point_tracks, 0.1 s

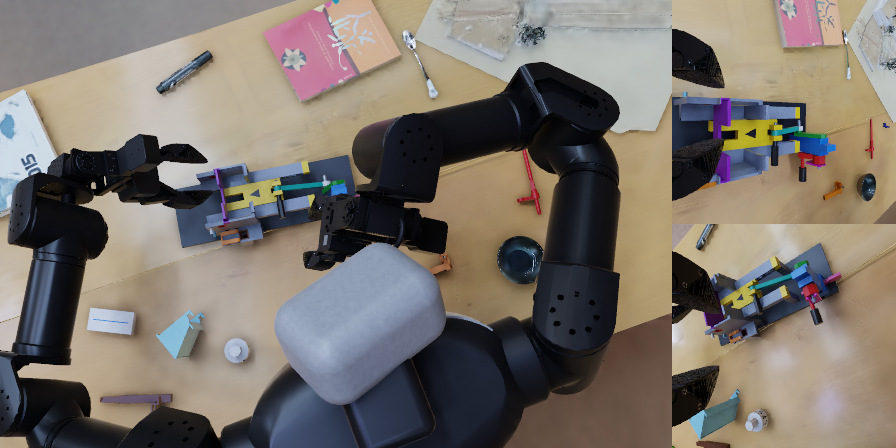R -41 19 1155, -38 11 92, -12 98 -17, 53. L -231 -83 1286, 69 -2 72, 20 97 -16, 52. Camera 1403, 0 -16 -99
0: (339.4, 228.4, 1.045)
1: (313.1, 213.6, 1.161)
2: (307.1, 258.9, 1.149)
10: (146.2, 175.3, 1.200)
11: (209.3, 196.5, 1.281)
12: (202.3, 157.7, 1.292)

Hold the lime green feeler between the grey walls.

0: (339.3, 228.6, 1.045)
1: (313.1, 213.6, 1.161)
2: (307.1, 259.2, 1.149)
10: (145.4, 175.3, 1.197)
11: (208.8, 196.8, 1.278)
12: (201.7, 157.2, 1.289)
